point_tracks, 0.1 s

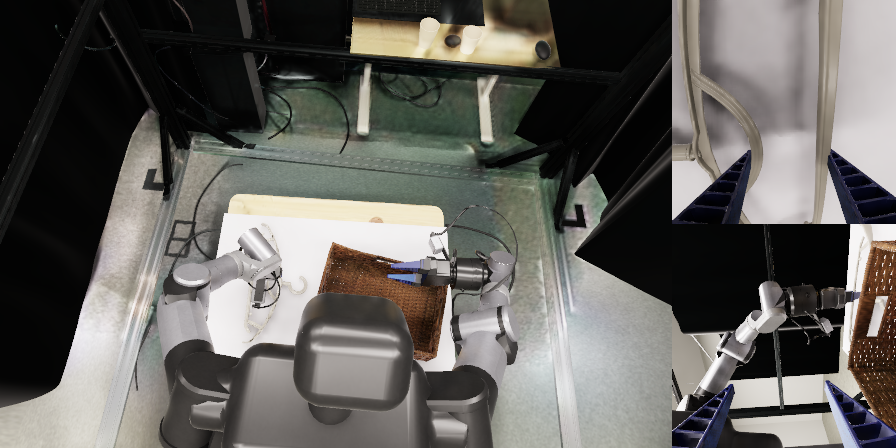R 154 127 1172, -99 -12 5, -1 44 90, 80. L -248 176 1424, -17 40 90, -98 -12 -13, 67. Camera 1400, 2 -41 -91
0: (436.9, 276.2, 1.167)
1: (395.1, 264.4, 1.127)
2: (390.4, 276.8, 1.217)
10: (261.2, 265.8, 1.316)
11: (247.6, 275.8, 1.418)
12: (274.0, 278.6, 1.429)

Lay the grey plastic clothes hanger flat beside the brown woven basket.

0: (436.9, 276.2, 1.167)
1: (395.1, 264.3, 1.127)
2: (390.3, 276.9, 1.218)
10: (261.3, 265.9, 1.316)
11: (253.8, 276.6, 1.421)
12: (267.8, 278.1, 1.427)
